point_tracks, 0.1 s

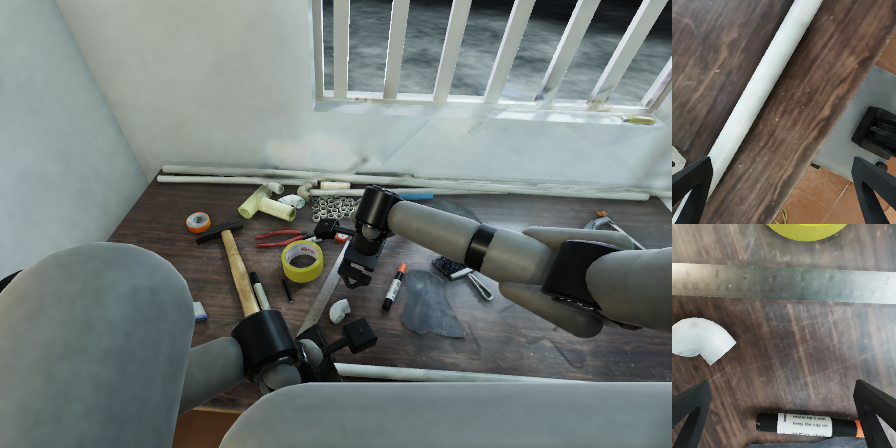R 47 99 740, -16 65 75, 35 -67 65, 89. L -9 268 575, 32 55 77, 44 63 -64, 89. Base. Camera 686, 0 -70 -72
0: (369.9, 235.2, 0.650)
1: (349.3, 288.2, 0.704)
2: (364.4, 250.9, 0.775)
10: (303.7, 362.6, 0.483)
11: (345.3, 409.6, 0.541)
12: (318.0, 351.2, 0.610)
base: (0.000, 0.000, 0.000)

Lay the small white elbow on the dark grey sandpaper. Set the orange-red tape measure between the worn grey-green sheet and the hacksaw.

0: (369.9, 235.3, 0.650)
1: (349.4, 288.2, 0.704)
2: (364.5, 250.9, 0.775)
10: (303.7, 362.7, 0.483)
11: (345.3, 409.8, 0.540)
12: (318.0, 351.4, 0.610)
base: (0.010, -0.002, 0.005)
